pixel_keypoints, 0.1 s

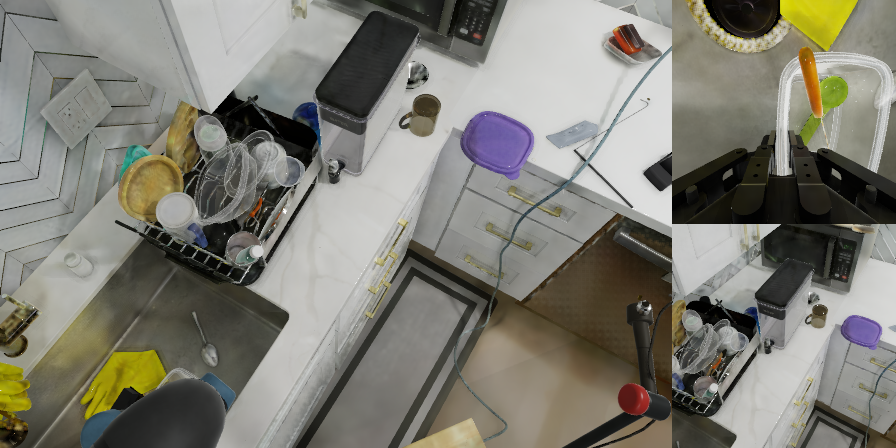R -374 460 1132, 12 32 94, 50 -84 22, 11. Camera 1048, 0 -44 -90

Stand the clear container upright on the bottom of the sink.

R314803503336804504341792502
